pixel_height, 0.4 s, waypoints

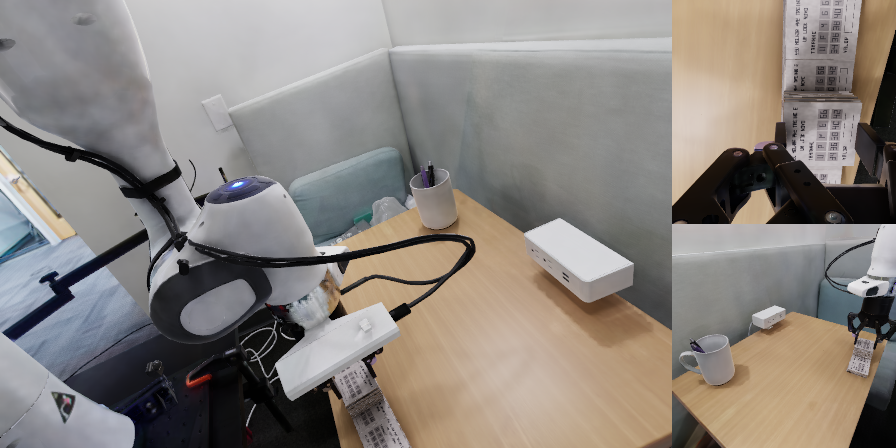R -148 447 319, 0 100 1, -94 0 -35, 54. Camera 503, -19 49 85, 93 37 0

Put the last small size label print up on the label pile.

R354380055500500500489
